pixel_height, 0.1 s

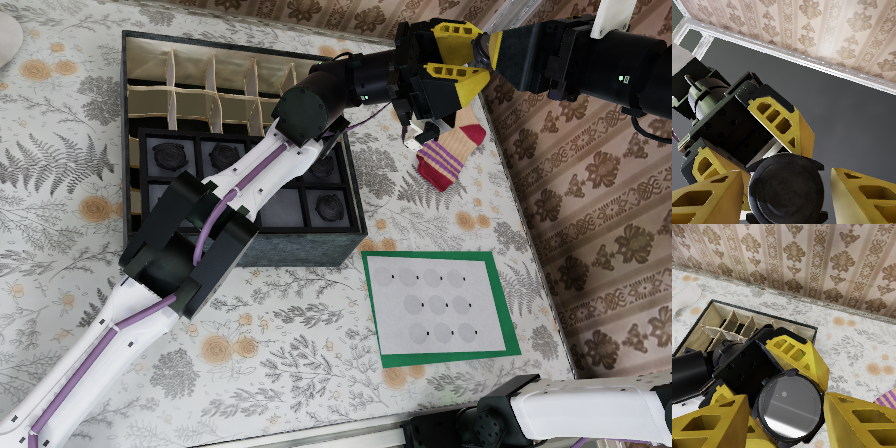R 308 298 405, -45 58 68, 85 3 53, 36. L 301 341 415, 68 -71 -17, 22 -2 98, 40. Camera 723, 33 82 46, 93 -38 0

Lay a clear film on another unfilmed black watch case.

R513041425500500500501 L479061382500500500486
